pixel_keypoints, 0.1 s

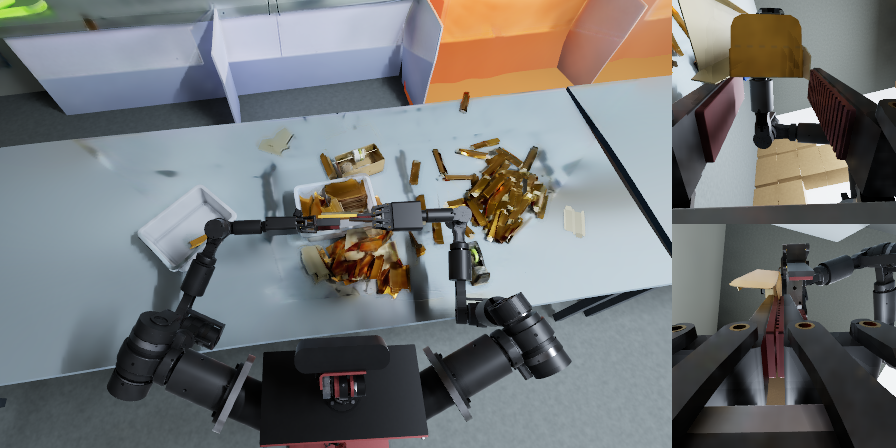R 58 -19 1184, -100 3 -4, 4 97 -23, 1. L -1 0 1172, 100 -4 4, 3 -23 -97, 46. Camera 1313, 0 -48 -88

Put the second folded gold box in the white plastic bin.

R553489500517489499517494501 L463502500500496496500505504
